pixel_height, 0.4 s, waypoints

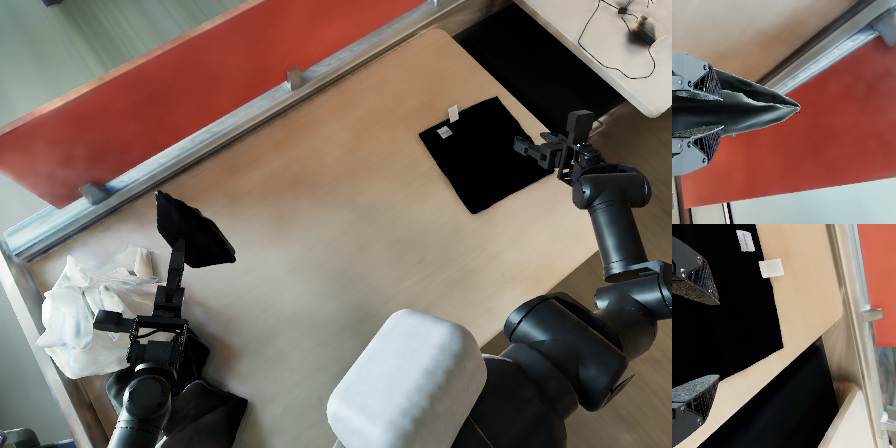R 553 1011 648, -14 61 78, 98 0 17, 71. L -360 907 284, -4 23 97, 31 -92 23, 24. Camera 1130, 0 94 35, 100 0 0

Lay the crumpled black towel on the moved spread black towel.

R529136119500500500501 L224199268488500493476
